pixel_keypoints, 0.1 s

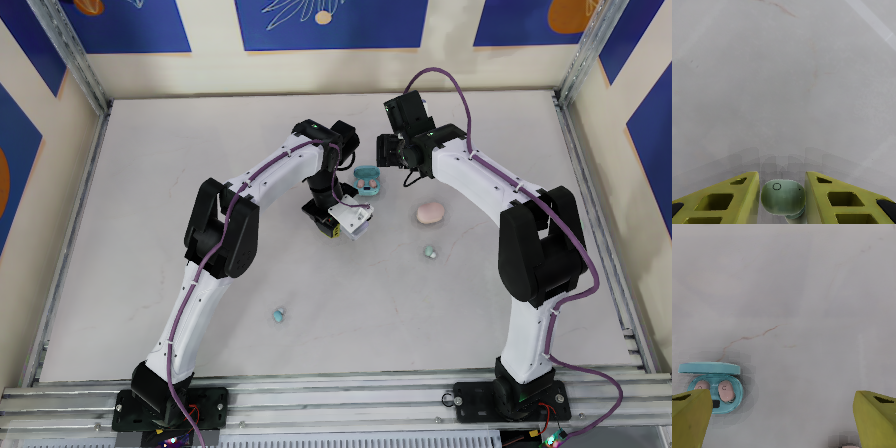R 144 -149 1041, 1 -14 99, 100 -1 -1, 71. L 8 10 1062, 24 66 71, -71 62 -33, 20. Camera 959, -2 -51 -86

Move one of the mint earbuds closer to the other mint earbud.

R577393500548393500589392500 L494454513506523509518508506
